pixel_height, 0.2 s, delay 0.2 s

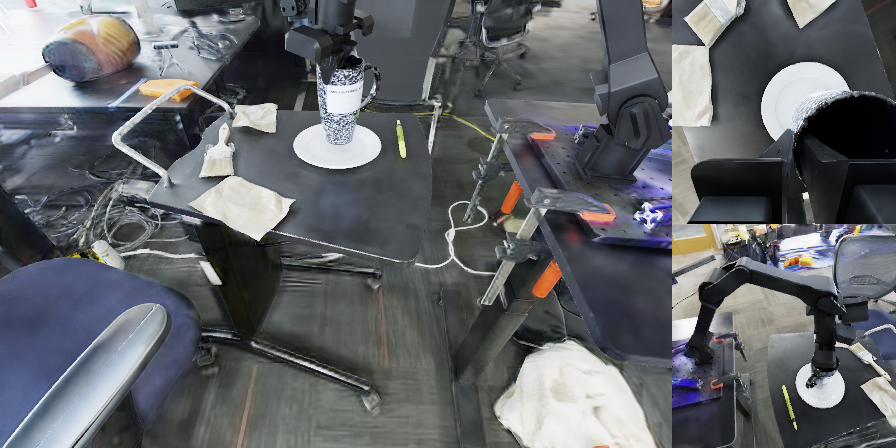R -13 212 599, -14 99 9, 50 -1 87, 3. Camera 376, 0 69 72, 100 -1 0

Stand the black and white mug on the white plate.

R328088145500500500497
